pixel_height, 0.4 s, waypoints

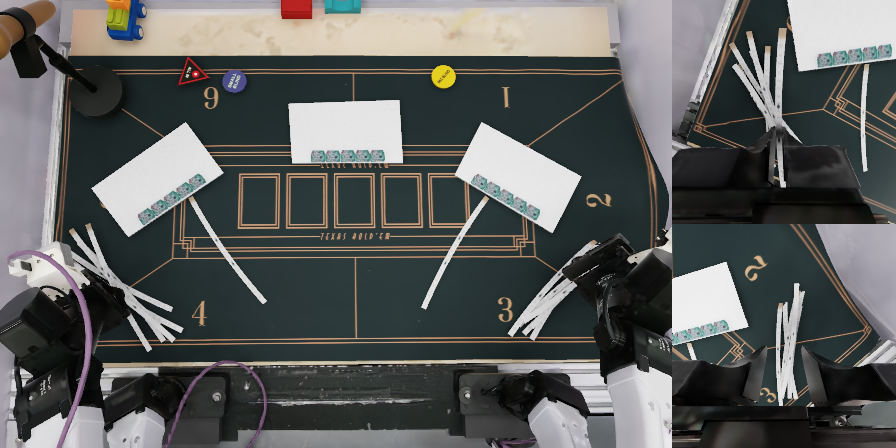R 454 738 8, 46 76 46, 69 1 -72, 57. L -379 746 -29, -24 80 55, 89 -5 46, 9. Camera 813, 1 99 12, 100 -1 0

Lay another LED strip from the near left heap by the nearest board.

R576277055504502499477 L143279068490478493493
